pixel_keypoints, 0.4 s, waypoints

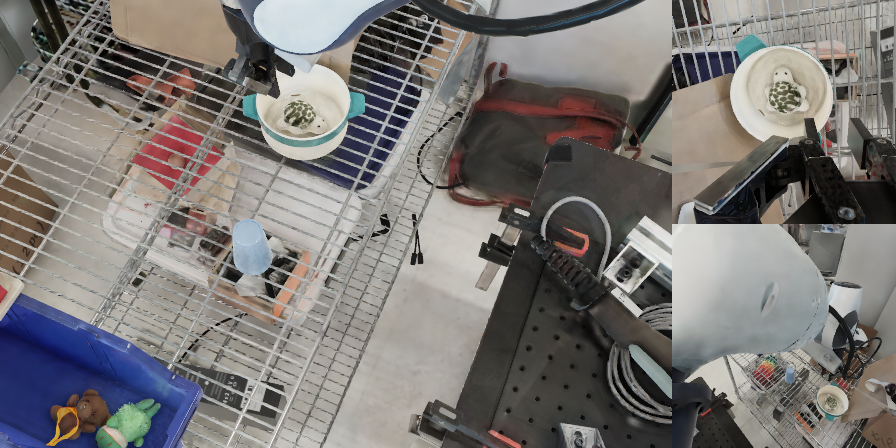R -68 -171 853, 7 39 92, -50 81 -30, 29. Camera 848, 0 -46 -89

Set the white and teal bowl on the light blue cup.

R424229571449303560420346558
